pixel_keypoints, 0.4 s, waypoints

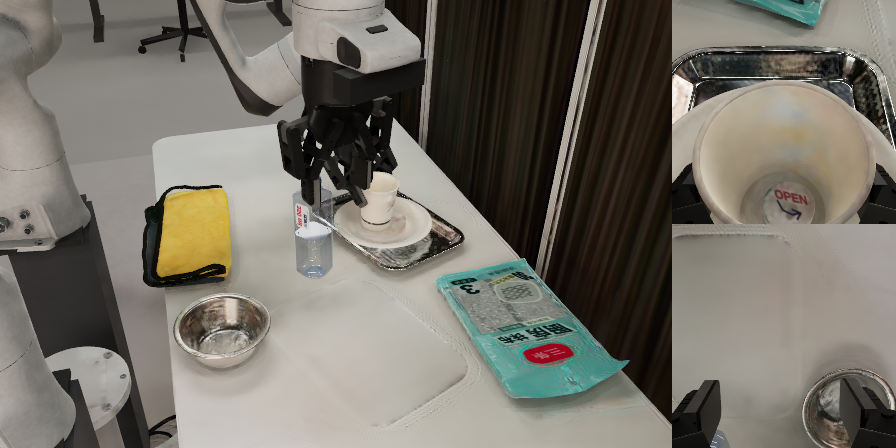R 3 -43 704, 0 84 54, -80 33 -50, 60. L 74 -54 1137, 44 89 -14, -80 32 -50, 64. Camera 645, 0 -84 -54

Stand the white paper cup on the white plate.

R502289500531426501471460498 L516377503523475498567449508
